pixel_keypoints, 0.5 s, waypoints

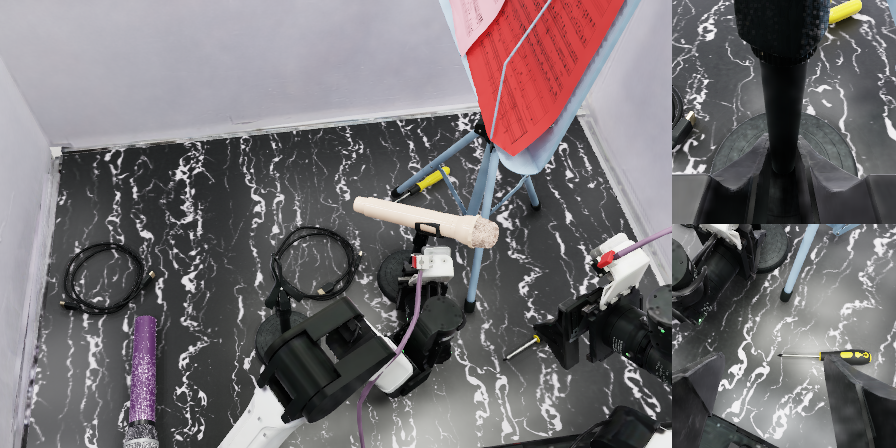R 305 118 839, -48 -36 80, 84 -44 31, 70. L 134 74 1095, -6 -79 61, 100 -3 6, 16. Camera 991, 1 -57 -82

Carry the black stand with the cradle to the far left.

R803702500700657499750607501 L590639481586545478575546480
